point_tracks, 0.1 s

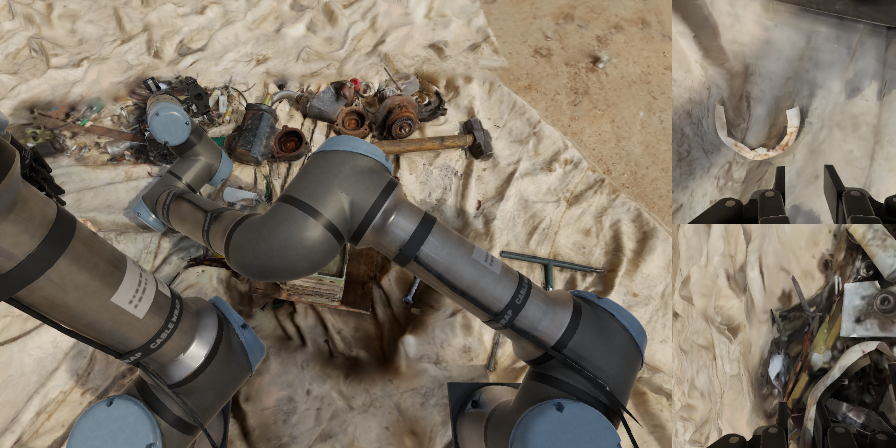R -441 -314 1012, -40 -41 82, 32 78 54, 21. L -588 -58 839, 8 46 88, -34 -82 46, 30. Camera 853, -1 -38 -93
0: (165.0, 108.6, 0.914)
1: (158.3, 93.0, 1.001)
2: (167.3, 108.2, 1.023)
10: (11.5, 162.7, 0.733)
11: (57.1, 187.6, 0.851)
12: (57.6, 206.1, 0.828)

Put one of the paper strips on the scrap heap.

0: (165.7, 109.6, 0.916)
1: (159.2, 94.3, 1.004)
2: (168.2, 109.5, 1.026)
10: (11.5, 162.7, 0.733)
11: (57.0, 187.6, 0.851)
12: (57.5, 206.0, 0.828)
